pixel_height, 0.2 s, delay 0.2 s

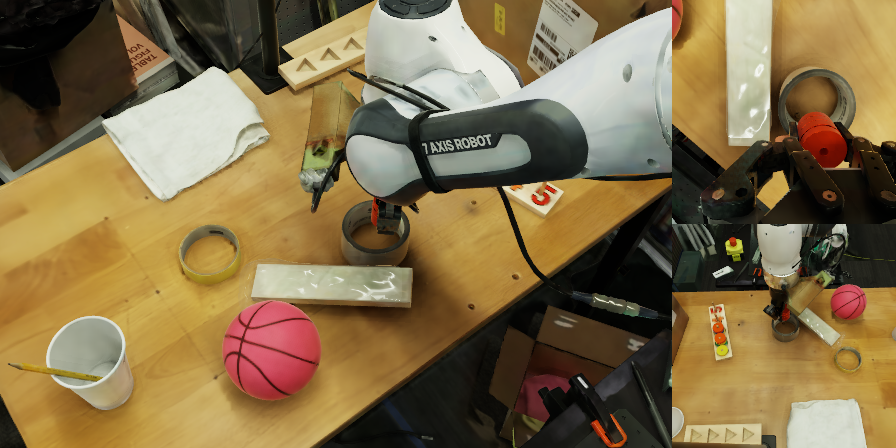R 67 787 548, -2 100 -2, 9 2 100, 36. Camera 876, 0 83 56, 100 0 0

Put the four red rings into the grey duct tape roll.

R376206095502502498464
